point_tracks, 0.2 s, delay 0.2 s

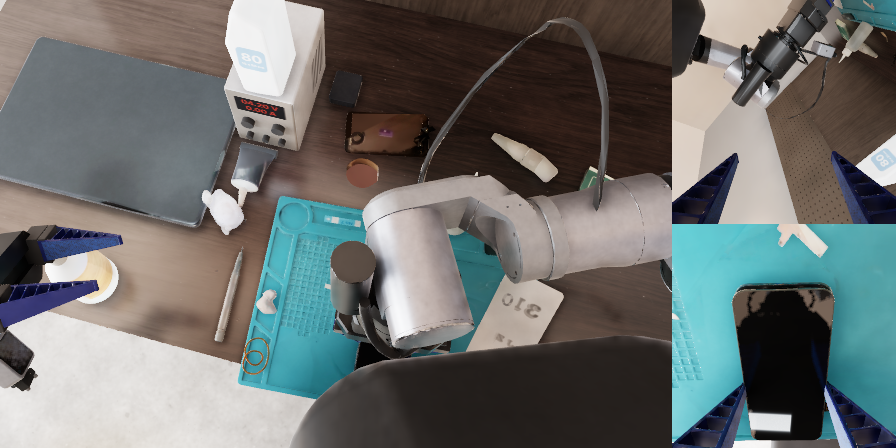R 63 146 748, 0 34 94, 98 18 -6, 66. L -216 37 553, 99 -10 3, -7 -44 89, 82. Camera 777, 0 -33 -94
0: (396.2, 323.8, 0.636)
1: (353.1, 334.8, 0.751)
2: (421.0, 347.9, 0.746)
10: (-31.3, 277.7, 0.549)
11: (115.0, 238.1, 0.598)
12: (84.2, 294.2, 0.507)

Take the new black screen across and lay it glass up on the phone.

0: (396.1, 324.0, 0.637)
1: (347.8, 334.0, 0.753)
2: (426.1, 349.1, 0.746)
10: (-31.2, 277.8, 0.549)
11: (115.2, 238.2, 0.599)
12: (84.2, 294.4, 0.507)
